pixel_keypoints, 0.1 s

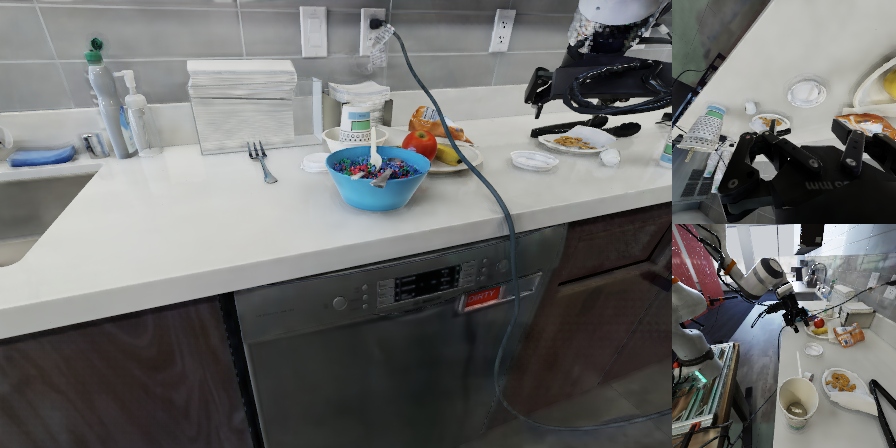R 431 -205 609, 30 39 87, -92 -12 37, 88. Camera 248, 0 -87 -50

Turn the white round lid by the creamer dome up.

R731281543747353529682348538
